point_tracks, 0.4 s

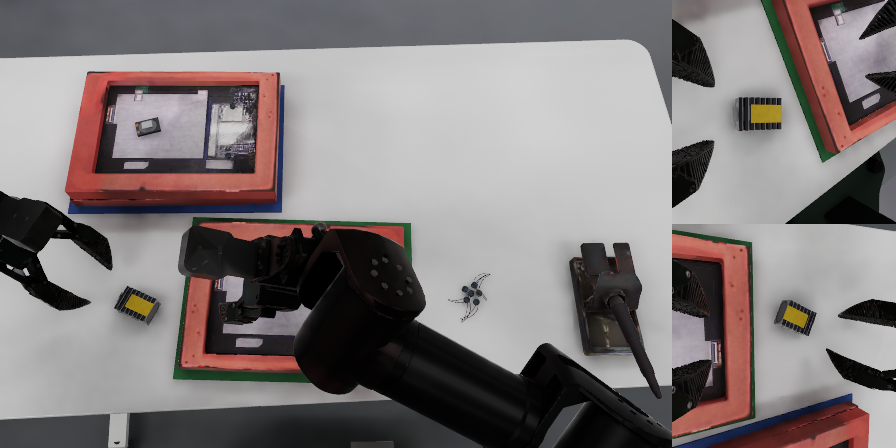R -148 86 823, -54 19 82, 7 -96 27, 41. L -334 83 846, 41 53 75, -42 83 -36, 51. Camera 859, 2 -39 -92
0: (266.7, 277.3, 0.725)
1: (224.3, 310.2, 0.815)
2: (229.7, 265.5, 0.831)
10: (29.3, 239.9, 0.757)
11: (82.1, 306.1, 0.833)
12: (110.6, 261.9, 0.859)

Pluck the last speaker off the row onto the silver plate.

0: (209.6, 319.2, 0.737)
1: (146.0, 331.3, 0.808)
2: (172.0, 282.8, 0.834)
10: (29.2, 239.8, 0.757)
11: (81.9, 306.3, 0.833)
12: (110.7, 261.6, 0.859)
